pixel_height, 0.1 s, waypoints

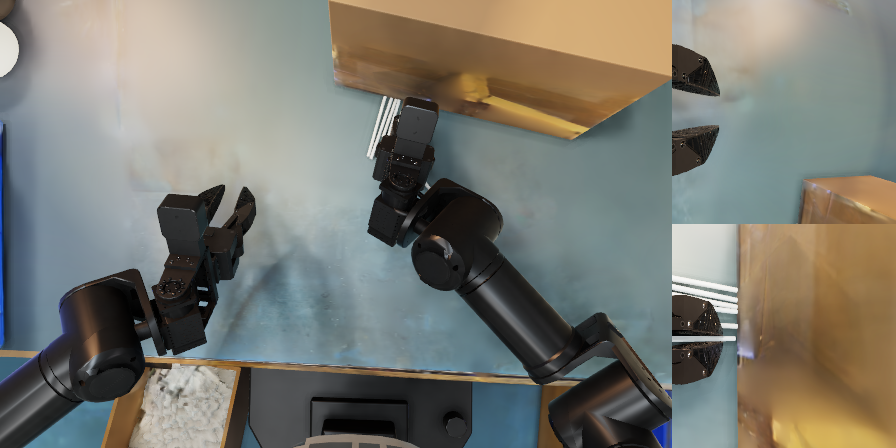R 85 860 225, 18 72 67, 97 0 -26, 4. L -204 792 95, 7 72 69, 100 0 -10, 29. Camera 871, -5 100 5, 100 5 0

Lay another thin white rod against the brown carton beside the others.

R409119011500500500496 L233191080500500500501
